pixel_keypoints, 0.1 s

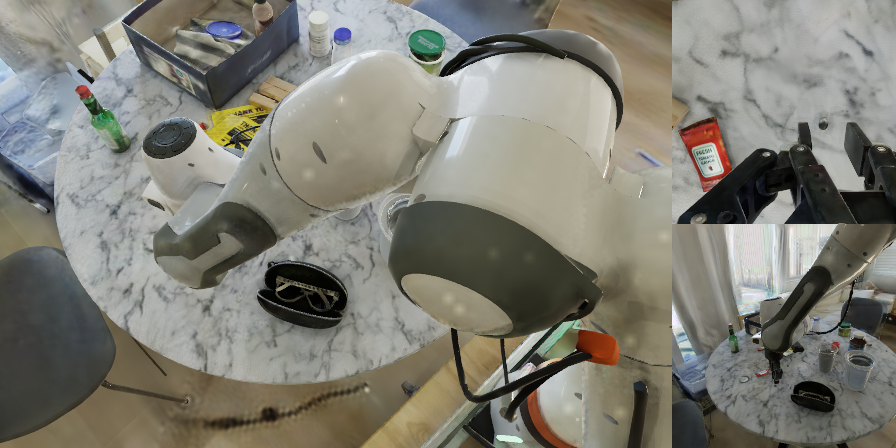R -210 49 874, -1 46 89, 36 83 -42, 32. Camera 844, 0 -45 -89

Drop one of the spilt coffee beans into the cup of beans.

R374502510386525510393563507
